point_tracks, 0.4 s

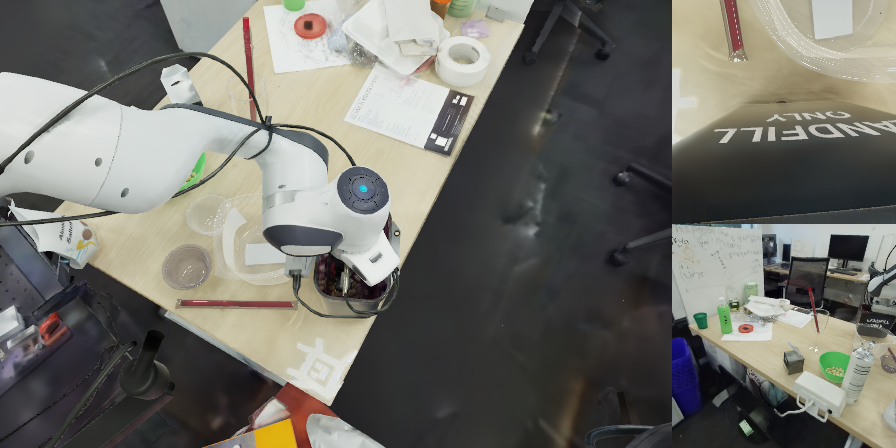R 13 86 868, -7 38 92, 11 -92 38, 41. Camera 845, 1 -46 -89
0: (348.0, 247.5, 0.757)
1: (340.6, 281.5, 0.857)
2: (343.9, 252.6, 0.880)

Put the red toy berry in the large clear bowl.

0: (349.8, 242.8, 0.735)
1: (343.2, 268.5, 0.842)
2: (344.3, 258.2, 0.850)
